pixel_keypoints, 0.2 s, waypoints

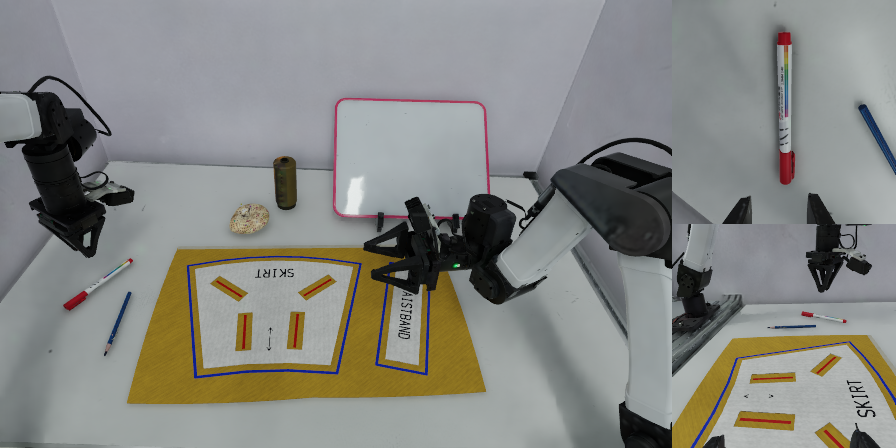R 66 58 696, -99 7 -10, -12 -61 78, 60. L -438 38 738, -8 78 62, 86 36 -36, 29. Camera 620, 4 -76 -65

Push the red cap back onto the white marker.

R610545502546581497535529503 L228448507260544502240527505
